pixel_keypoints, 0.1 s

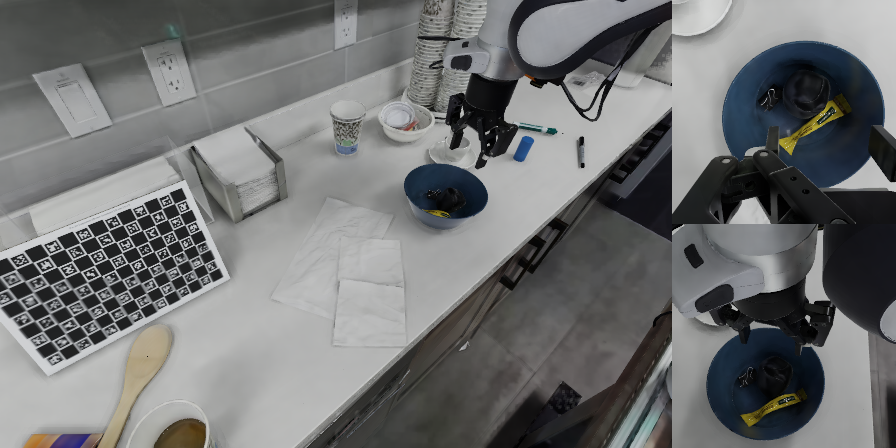R 260 -137 701, -1 68 73, 49 64 -59, 68. Camera 576, 1 -67 -74

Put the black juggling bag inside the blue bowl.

done
